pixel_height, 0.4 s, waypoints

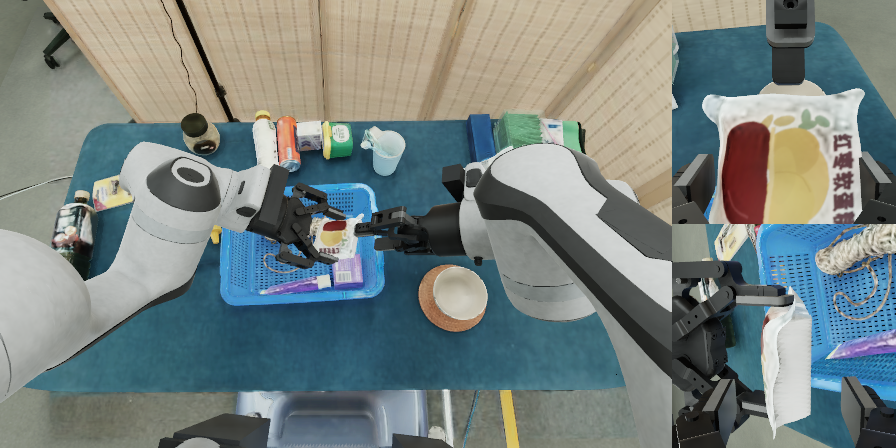R 54 543 200, -80 59 14, 58 81 -10, 55. L -9 581 214, 85 50 -15, -17 -1 -99, 72. Camera 834, -1 92 38, 100 1 0

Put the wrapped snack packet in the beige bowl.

R351239266500500500498 L335237252500500500500
